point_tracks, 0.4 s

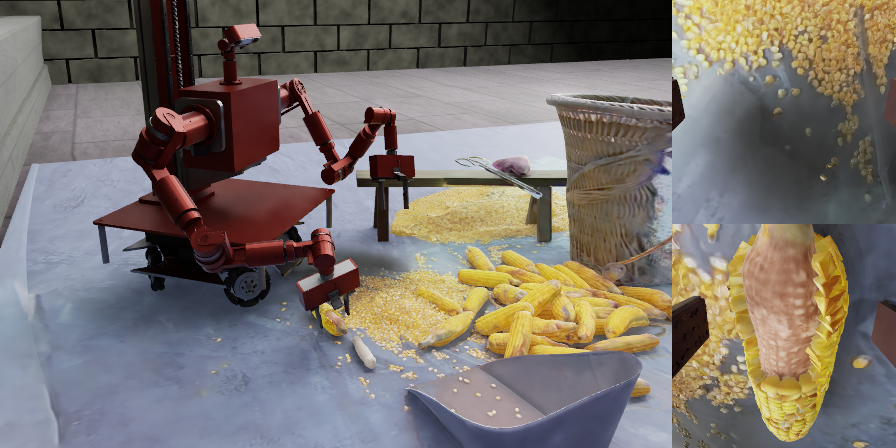R -7 257 1750, 10 74 66, -88 38 -29, 78. L 198 -62 2122, 6 100 -1, -82 4 -57, 94. Camera 904, 0 -94 -34
0: (329.0, 287.6, 1.670)
1: (349.0, 309.5, 1.764)
2: (318.0, 324.1, 1.736)
10: (392.6, 170.1, 2.124)
11: (381.5, 206.1, 2.090)
12: (407.5, 205.2, 2.155)

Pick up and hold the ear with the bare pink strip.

0: (331.5, 295.9, 1.683)
1: (344.9, 319.9, 1.771)
2: (326.8, 328.5, 1.755)
10: (396.3, 183.1, 2.048)
11: (376.7, 216.5, 2.010)
12: (411.8, 220.3, 2.019)
